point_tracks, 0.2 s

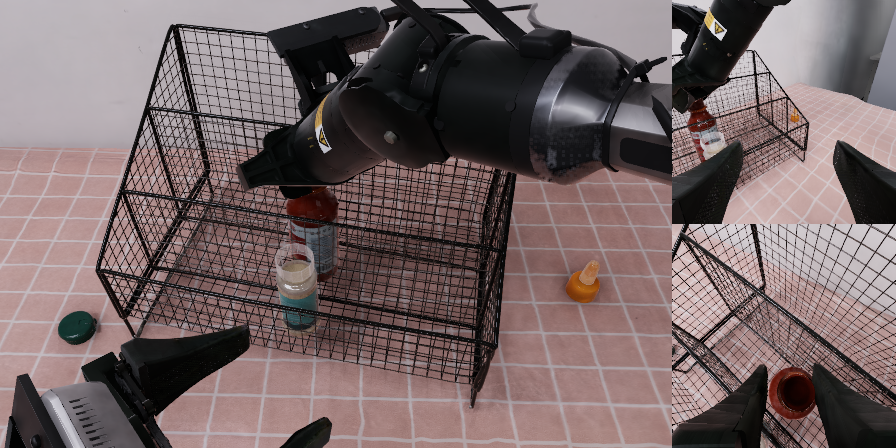R -30 -53 504, -31 11 94, 87 -36 33, 35. L -41 98 331, 76 -37 54, 65 55 -53, 72. Camera 510, -2 -69 -73
0: (347.4, 128.6, 0.391)
1: (275.3, 174.9, 0.495)
2: (329.6, 154.8, 0.513)
10: (59.5, 523.3, 0.266)
11: (316.5, 449.3, 0.307)
12: (225.0, 338.6, 0.356)

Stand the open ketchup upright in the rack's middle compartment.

0: (352.0, 123.1, 0.385)
1: (278.7, 171.0, 0.490)
2: (333.7, 150.7, 0.508)
10: (59.8, 523.7, 0.266)
11: (317.5, 450.7, 0.307)
12: (224.9, 338.4, 0.356)
